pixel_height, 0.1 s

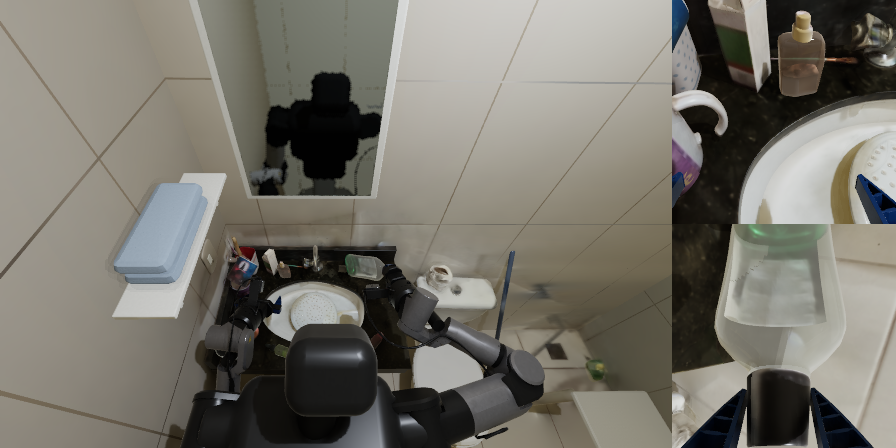R 202 908 558, -11 58 81, -24 -80 55, 39. L -249 1019 512, 12 59 80, 99 -1 -14, 101. Camera 1114, 1 76 65, 100 -1 0

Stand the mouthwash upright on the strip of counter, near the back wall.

R389268212501489485461
